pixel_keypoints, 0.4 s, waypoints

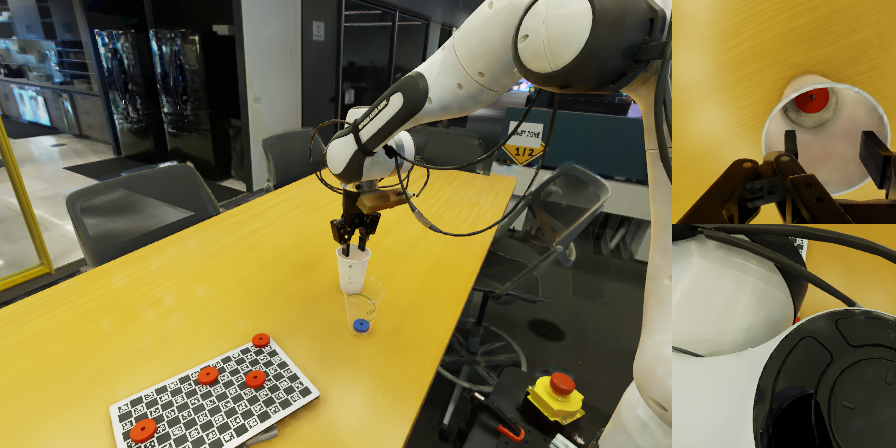R 46 64 905, -4 90 43, -81 22 -54, 44. Camera 561, 4 -90 -43

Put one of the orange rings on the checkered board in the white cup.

R472491374492555393453576361
